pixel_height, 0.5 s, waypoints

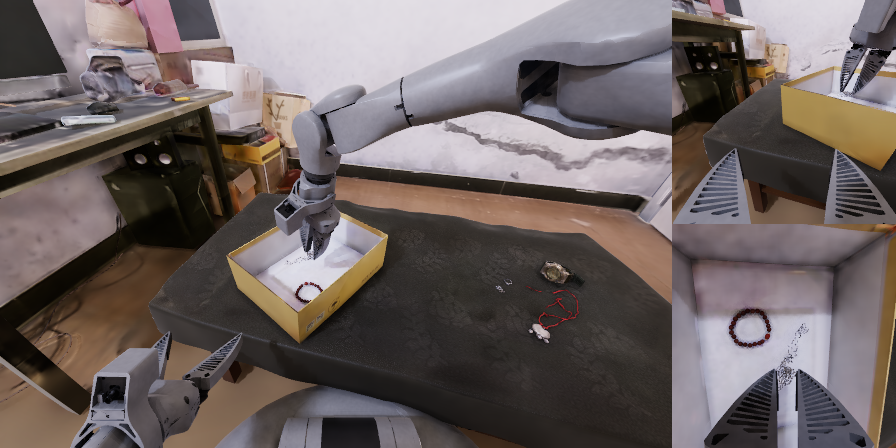R -59 457 521, -11 97 21, -72 -22 66, 24. L -241 464 281, -1 41 91, 100 2 0, 119. Base. Camera 538, 0 58 81, 100 0 0

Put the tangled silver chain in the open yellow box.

R313259053498500499496 L204340075500500500499 B500500500
